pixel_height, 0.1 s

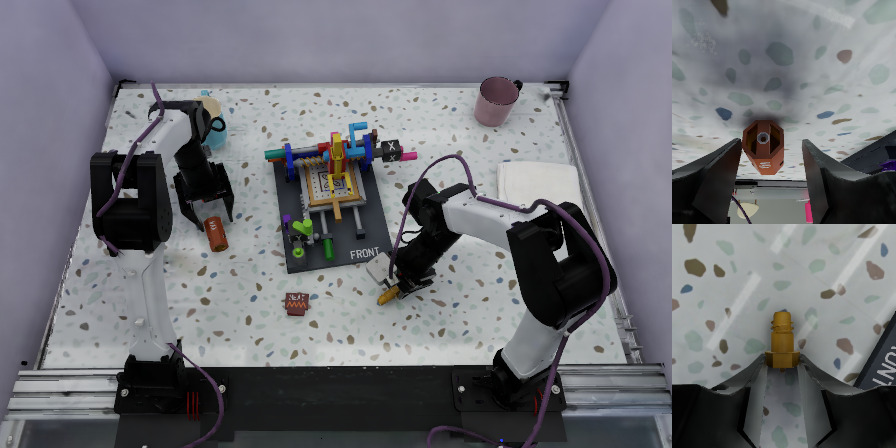R 119 929 360, -53 75 -38, -59 0 81, 30. L -256 921 516, 9 98 -19, 94 -2 35, 56. Camera 949, 0 88 48, 100 0 0

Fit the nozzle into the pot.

R395290020500500500470 L214227024491502498501
